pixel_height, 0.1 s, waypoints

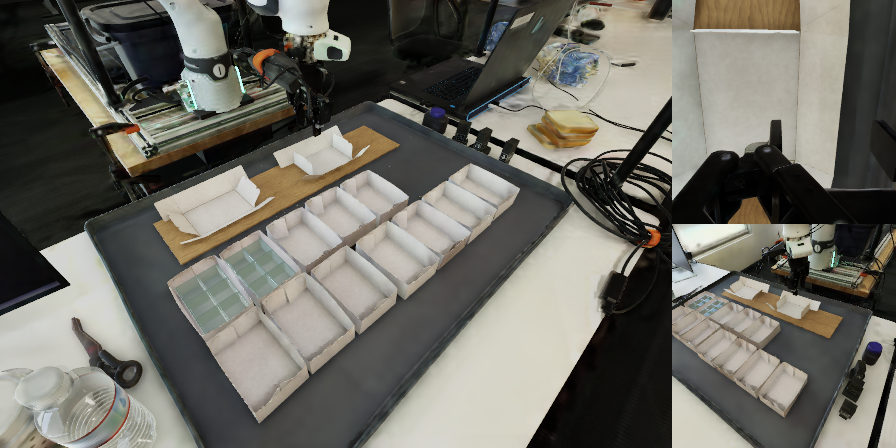R -63 399 712, -4 100 5, -66 -6 75, 61. Camera 469, 0 72 70, 100 -1 0

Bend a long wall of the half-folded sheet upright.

R309138039499500500501
